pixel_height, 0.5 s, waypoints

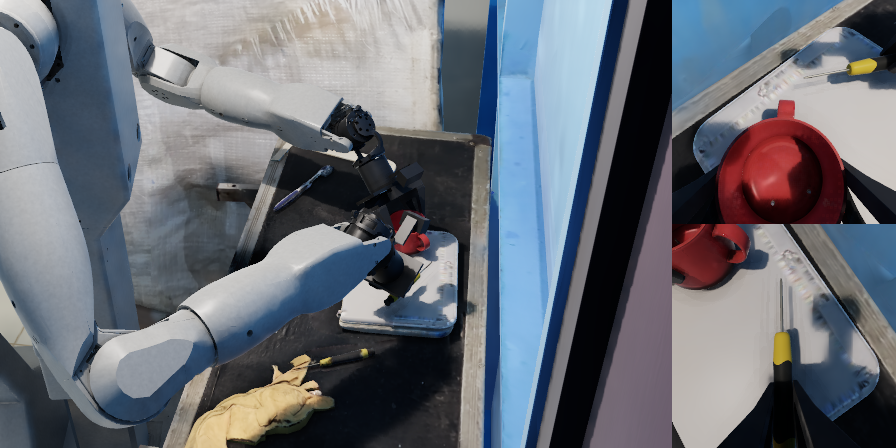R 115 1069 1197, 35 83 43, 78 0 -63, 14. L 132 1069 1350, 47 69 -55, -76 0 -65, 74. Camera 1139, 0 62 79, 100 0 0

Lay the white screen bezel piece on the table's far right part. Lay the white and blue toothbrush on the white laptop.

R402291046501501501518 L403229072500501500516
